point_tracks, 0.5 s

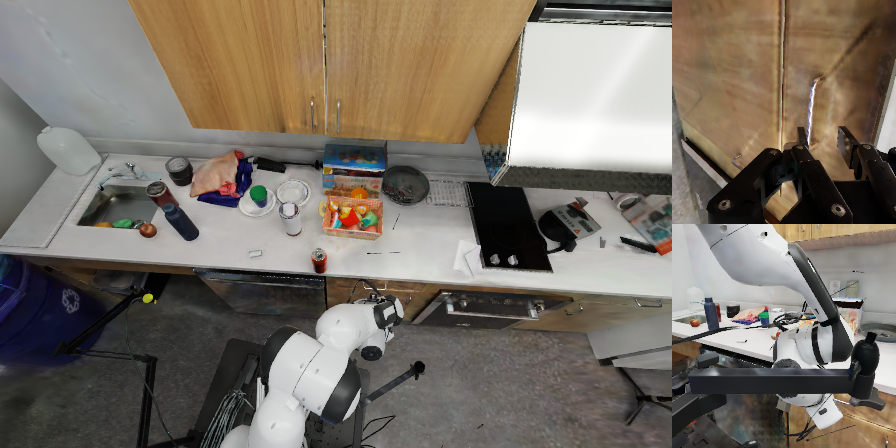R 156 318 1220, 12 -26 96, 3 -96 -27, 34. Camera 1340, 1 -53 -85
0: (372.5, 314.2, 1.106)
1: (372.1, 304.0, 1.228)
2: (372.8, 292.7, 1.213)

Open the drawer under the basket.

0: (373.3, 314.4, 1.119)
1: (373.5, 303.2, 1.240)
2: (374.6, 292.3, 1.224)
